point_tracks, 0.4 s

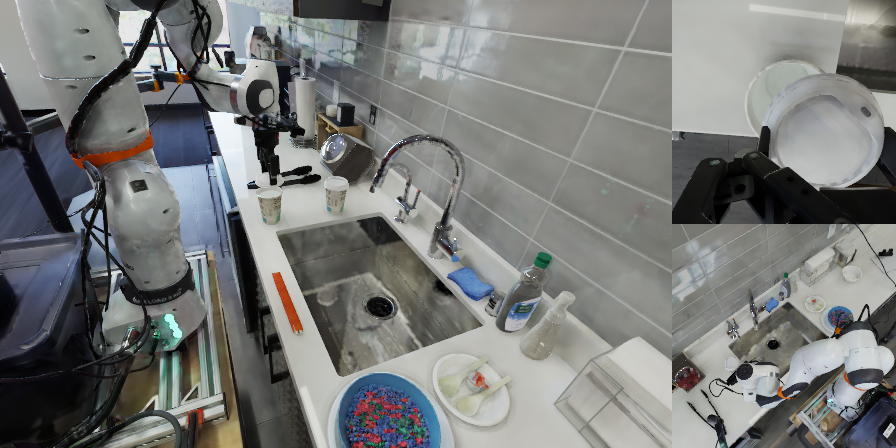R -213 -144 1054, -5 83 55, 47 50 -73, 78. Camera 657, 5 -83 -56
0: (266.7, 142.3, 0.988)
1: (264.5, 172.8, 1.090)
2: (274.4, 185.3, 1.018)

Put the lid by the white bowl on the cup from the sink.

0: (266.6, 149.7, 1.017)
1: (265.0, 179.2, 1.113)
2: (272.9, 189.8, 1.056)
